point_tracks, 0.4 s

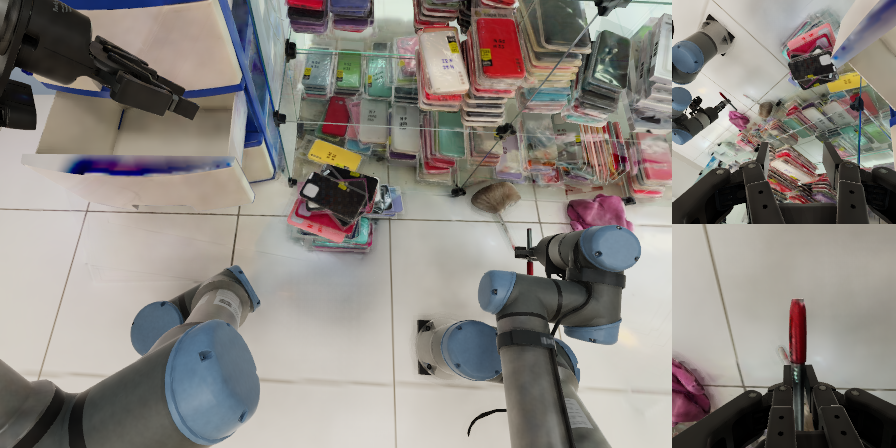R 485 78 851, 13 14 98, -99 -4 14, 13. L -203 -162 451, 59 15 79, -57 -61 55, 50. Camera 945, 1 -33 -94
0: (554.7, 252.7, 0.733)
1: (537.8, 255.7, 0.849)
2: (523.8, 255.0, 0.853)
10: (72.9, 50.1, 0.356)
11: (173.9, 90.3, 0.470)
12: (191.3, 112.2, 0.431)

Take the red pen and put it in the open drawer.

0: (524.7, 240.2, 0.695)
1: (510.8, 234.6, 0.811)
2: (502.0, 236.5, 0.814)
10: (72.8, 50.3, 0.356)
11: (173.9, 90.4, 0.470)
12: (191.2, 112.3, 0.431)
